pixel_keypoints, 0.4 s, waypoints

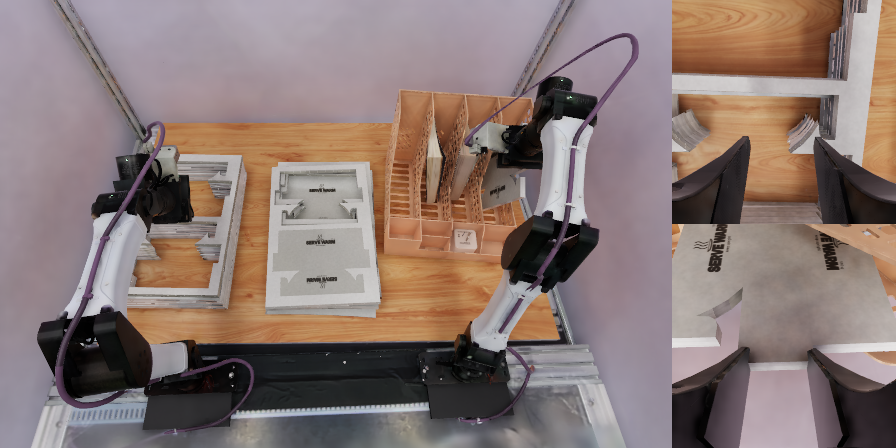R 431 -153 882, 2 13 99, 7 -99 13, 40. L -356 -28 880, -2 -16 99, 100 -3 1, 40. Camera 936, 2 -49 -87

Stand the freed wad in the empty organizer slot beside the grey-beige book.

R715369519687417514687387516 L322494501360481501331482500
